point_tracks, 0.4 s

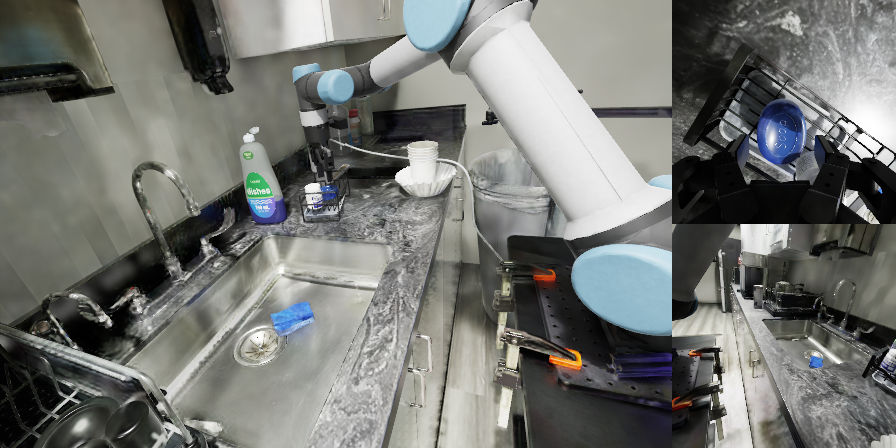R -34 -147 989, 15 88 46, 40 37 -84, 59. Camera 574, -15 -88 -46
0: (317.7, 135.8, 0.934)
1: (319.9, 172.4, 1.022)
2: (329.7, 178.8, 0.955)

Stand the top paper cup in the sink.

0: (357.8, 119.3, 0.889)
1: (356.5, 159.1, 0.977)
2: (369.4, 164.8, 0.911)
